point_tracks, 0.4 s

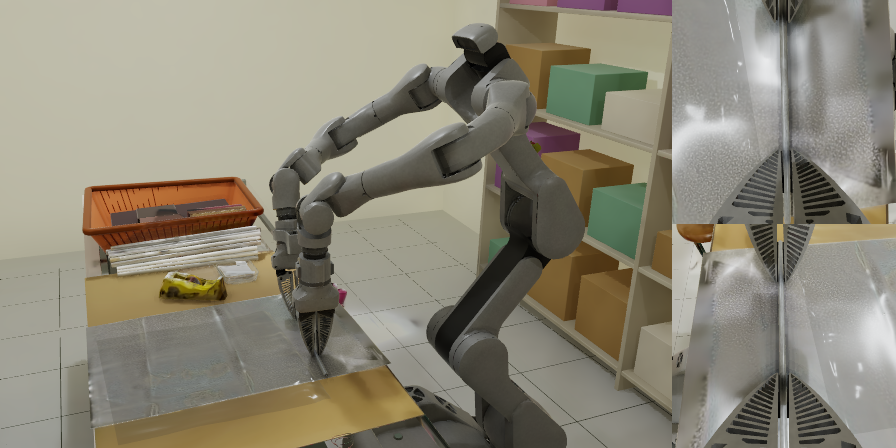R -99 226 1758, 10 99 -6, -97 8 -24, 10. L -48 290 1596, 0 94 35, 96 -9 25, 10. Base. Camera 841, 0 -94 -34
0: (292.6, 265.9, 1.765)
1: (302.7, 312.2, 1.762)
2: (291.3, 313.5, 1.754)
10: (315.0, 302.9, 1.554)
11: (321.6, 348.6, 1.599)
12: (309.2, 350.4, 1.592)
base: (0.000, 0.000, 0.000)

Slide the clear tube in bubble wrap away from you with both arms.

0: (285.8, 266.7, 1.759)
1: (295.7, 313.3, 1.755)
2: (283.5, 314.5, 1.747)
10: (306.3, 304.2, 1.545)
11: (312.7, 350.2, 1.591)
12: (299.6, 351.9, 1.583)
